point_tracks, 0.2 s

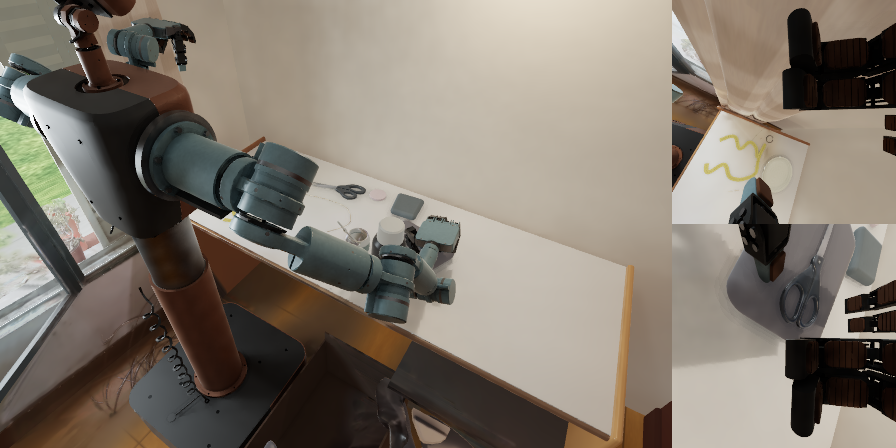R 295 68 1202, 6 69 72, -77 49 -40, 98, tips -75 -57 118, -102 -166 116, -80 -183 111, -14 -82 62, 5 -92 53. L -518 -545 1252, -3 76 65, -25 -64 73, 147, tips -81 47 121, -118 210 87, -92 222 82, -12 82 61, 8 92 53. Camera 928, 0 -75 -67
0: (434.1, 218.9, 1.116)
1: (441.7, 236.3, 1.226)
2: (416.5, 255.3, 1.178)
3: (-0.075, -0.057, 0.118)
4: (-0.102, -0.166, 0.116)
5: (-0.080, -0.183, 0.111)
6: (-0.014, -0.082, 0.062)
7: (0.005, -0.092, 0.053)
10: (169.4, 18.1, 1.173)
11: (179.9, 50.8, 1.312)
12: (177.6, 67.1, 1.191)
13: (-0.081, 0.047, 0.121)
14: (-0.118, 0.210, 0.087)
15: (-0.092, 0.222, 0.082)
16: (-0.012, 0.082, 0.061)
17: (0.008, 0.092, 0.053)

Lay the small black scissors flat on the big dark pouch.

0: (435.0, 217.0, 1.111)
1: (444.1, 233.5, 1.224)
2: (415.5, 254.9, 1.170)
3: (-0.075, -0.054, 0.120)
4: (-0.107, -0.175, 0.113)
5: (-0.085, -0.192, 0.107)
